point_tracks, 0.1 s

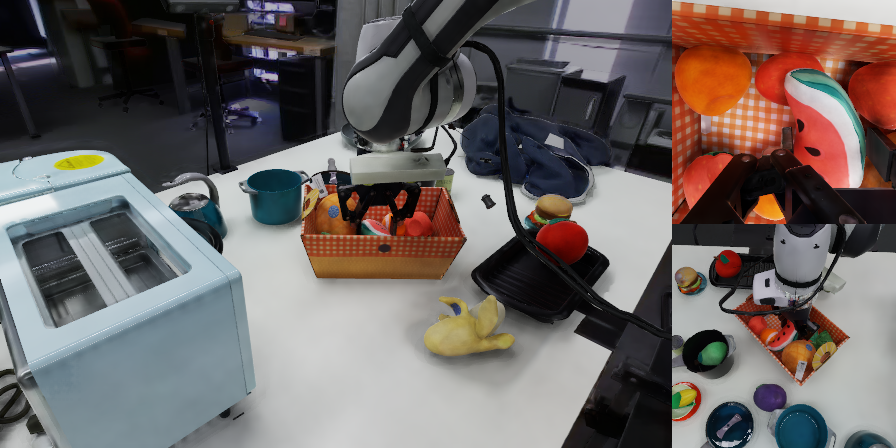R 71 18 744, 0 85 52, -100 5 -8, 58. Camera 454, 0 -86 -52
0: (379.3, 171.9, 0.681)
1: (397.3, 232.9, 0.747)
2: (353.9, 235.1, 0.741)

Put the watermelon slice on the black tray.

0: (378.8, 175.3, 0.686)
1: (395.4, 235.8, 0.751)
2: (354.3, 237.7, 0.745)
